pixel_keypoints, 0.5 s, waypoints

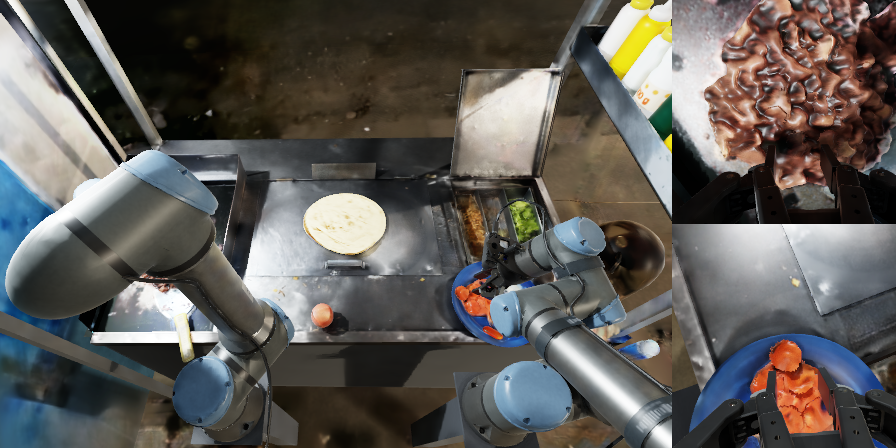R 363 153 928, -30 43 85, 31 -80 51, 38. L -526 104 1052, 3 55 83, 89 36 -27, 40. Camera 1181, -2 -55 -83

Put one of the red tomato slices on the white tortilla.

R667574508638608514636580506 L300522500327559501313549499
